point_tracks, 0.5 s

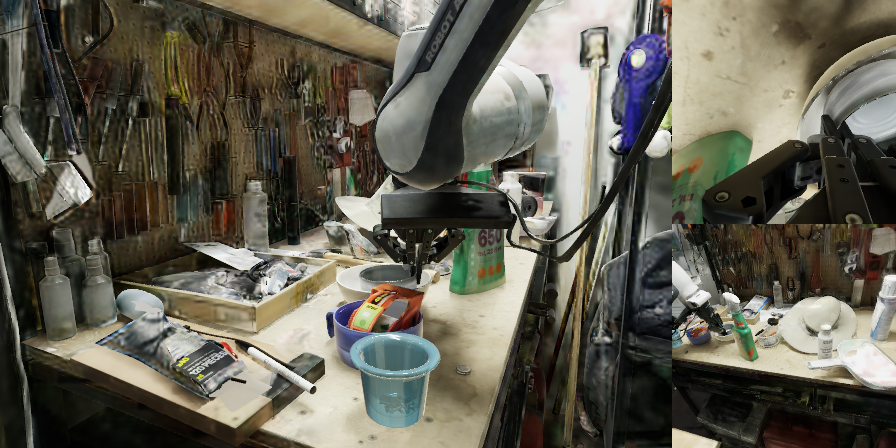R 118 76 656, 3 85 53, -100 0 6, 4. Camera 257, -3 -98 -19
0: (420.5, 204.9, 0.592)
1: (423.2, 274.6, 0.656)
2: (406.8, 274.6, 0.657)

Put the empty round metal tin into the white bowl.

0: (415.4, 214.1, 0.596)
1: (415.4, 283.4, 0.658)
2: (402.0, 283.0, 0.660)
